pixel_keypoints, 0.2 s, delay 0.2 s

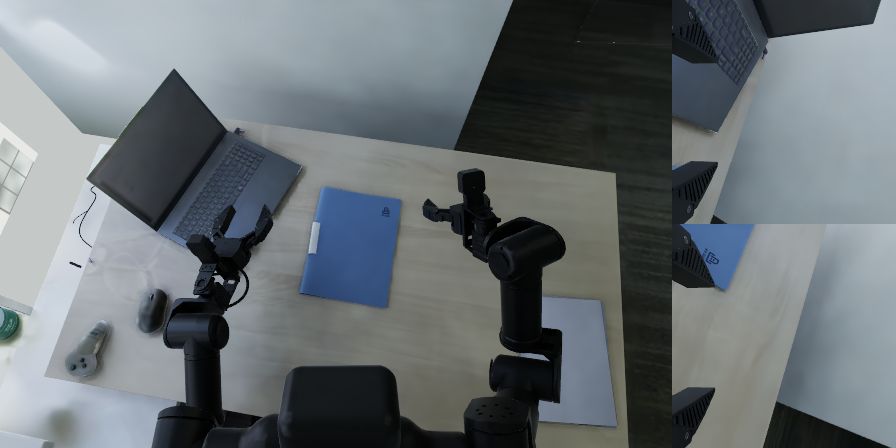R 278 -63 1200, -14 -33 93, 98 -20 7, 96. L -214 -46 1207, 24 -79 56, 92 0 -38, 95. Camera 1228, -2 -37 -93

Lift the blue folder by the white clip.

R597480466564478476604471474 L398545496430482487400487497
